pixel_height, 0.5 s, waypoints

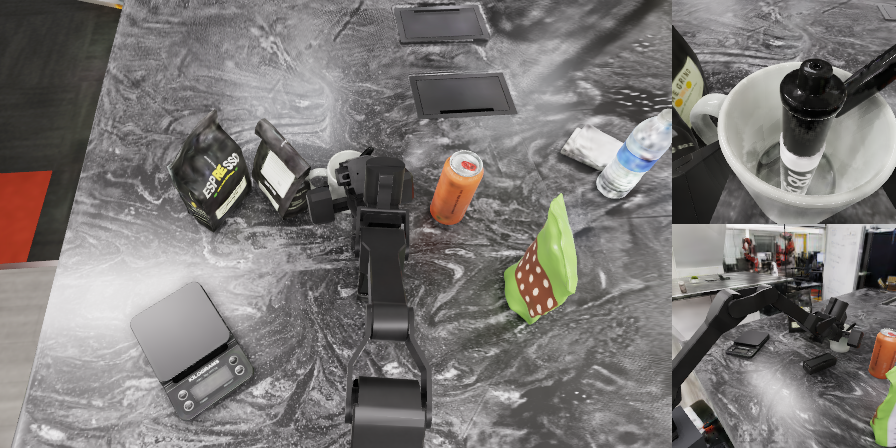R 31 708 504, -24 49 84, 96 0 28, 86. Camera 767, 1 87 50, 100 -1 0

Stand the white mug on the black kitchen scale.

R349181059500500500477
